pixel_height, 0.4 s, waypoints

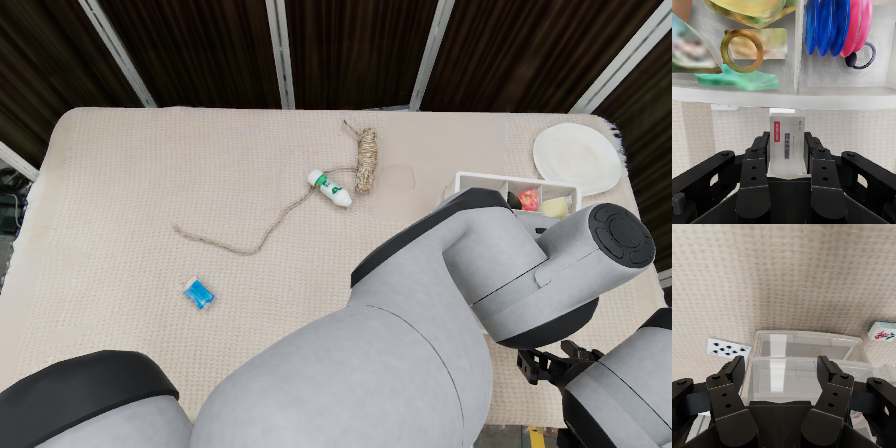R 361 702 61, -1 84 55, -100 0 -1, 63. L 276 689 129, -1 100 -1, 99 1 -10, 28. Camera 853, 2 93 37, 100 -2 0

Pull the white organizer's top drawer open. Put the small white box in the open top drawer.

R545346151500500499460 L488305150502500499472
